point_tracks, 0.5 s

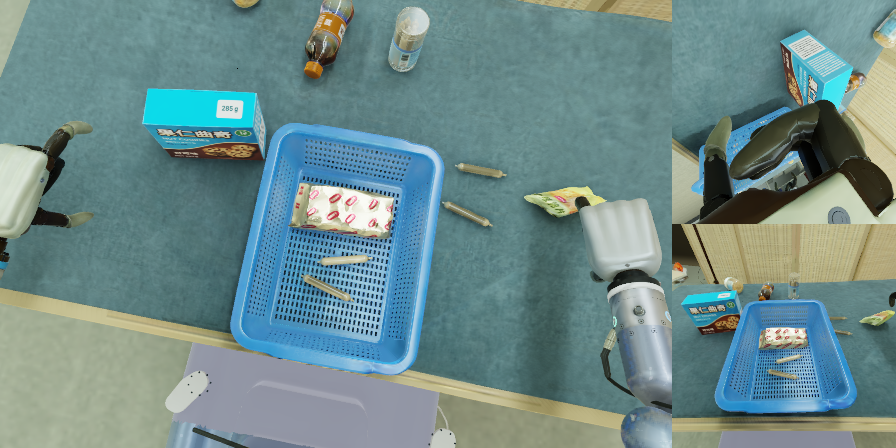R 378 25 712, -9 19 98, -11 -98 18, 89, tips -37 80 130, -46 153 135, -43 83 84, -52 90 63, -65 85 49. L -336 -67 647, 59 -17 79, 15 -94 -31, 106, tips 14 67 141, 28 160 148, 27 82 90, 50 87 92, 55 81 62. Camera 805, 3 -22 -97
0: (650.1, 225.9, 0.595)
1: (599.0, 277.4, 0.703)
2: (584.0, 205.0, 0.722)
3: (-0.037, 0.080, 0.130)
4: (-0.046, 0.153, 0.135)
5: (-0.043, 0.083, 0.084)
6: (-0.052, 0.090, 0.063)
7: (-0.065, 0.085, 0.049)
10: (-18.7, 183.1, 0.552)
11: (85.2, 127.0, 0.627)
12: (86.3, 218.0, 0.667)
13: (0.014, 0.067, 0.141)
14: (0.028, 0.160, 0.148)
15: (0.027, 0.082, 0.090)
16: (0.050, 0.087, 0.092)
17: (0.055, 0.081, 0.062)

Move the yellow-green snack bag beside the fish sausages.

0: (638.3, 222.6, 0.608)
1: (594.8, 274.9, 0.714)
2: (578.3, 205.9, 0.736)
